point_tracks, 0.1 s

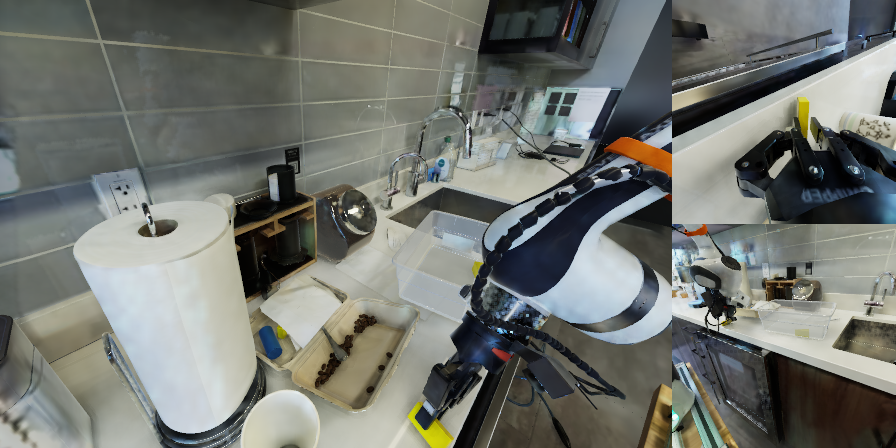R 138 286 403, -53 84 8, -66 -35 -67, 22. Camera 635, 2 -88 -47
0: (475.1, 351.7, 0.393)
1: (434.6, 414.6, 0.417)
2: (422.3, 418.1, 0.389)

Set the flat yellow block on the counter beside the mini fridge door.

0: (475.8, 349.7, 0.393)
1: (436.8, 412.4, 0.421)
2: (421.1, 416.7, 0.385)
